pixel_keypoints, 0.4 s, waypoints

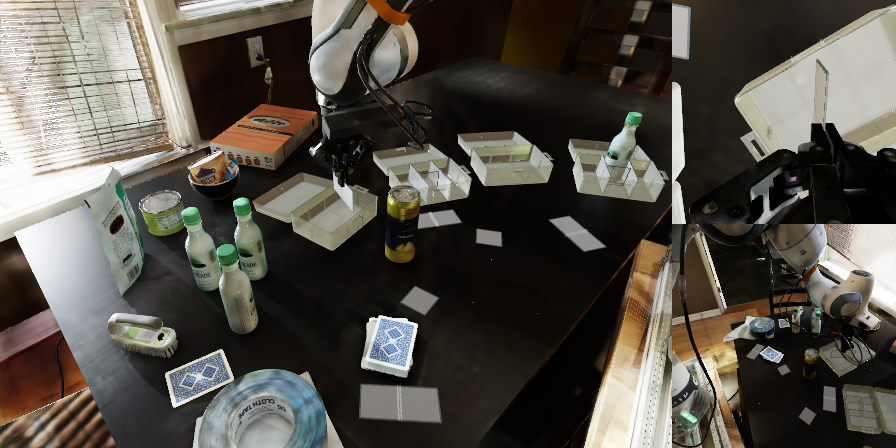R 14 -91 857, 3 78 63, -93 25 -26, 5. Camera 546, -3 -80 -60

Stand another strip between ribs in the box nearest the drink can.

R505356505510434505502437507
